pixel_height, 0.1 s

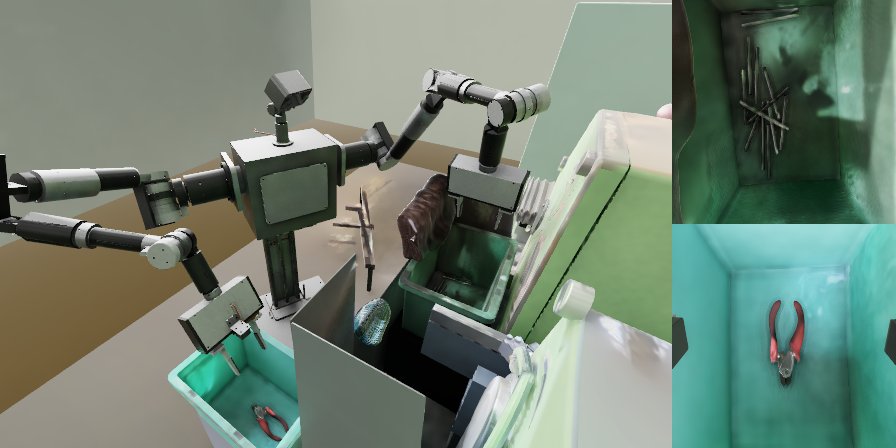R -192 650 431, 39 88 -29, -60 0 -80, 69. L 348 441 672, 19 95 26, 80 0 -59, 82. Base. Head 24 39. Camera 930, 0 56 83, 100 0 0

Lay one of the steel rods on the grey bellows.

R249356280500500500501 L477218487499496499500 B500500500
